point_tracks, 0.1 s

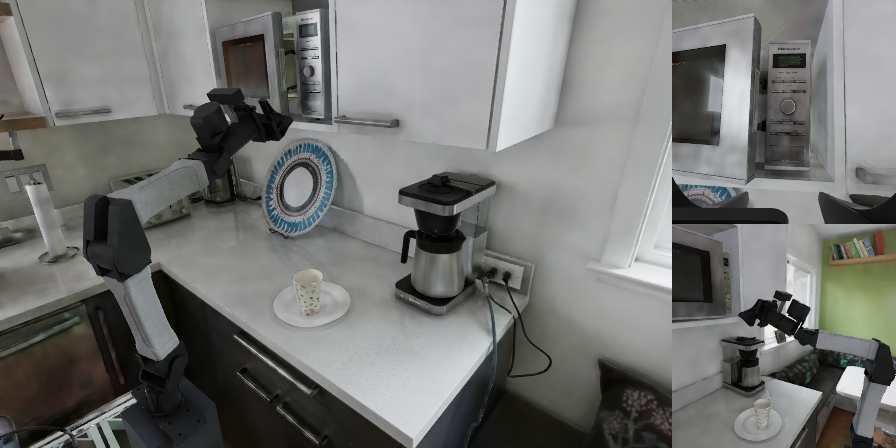R -146 -262 965, 53 -69 50, 80 20 -57, 74. Camera 657, -3 -92 -38
0: (248.2, 148.6, 0.905)
1: (265.9, 120.2, 0.992)
2: (292.1, 121.8, 0.938)

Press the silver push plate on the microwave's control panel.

0: (238.0, 149.2, 0.882)
1: (257.6, 118.7, 0.965)
2: (283.3, 120.7, 0.910)
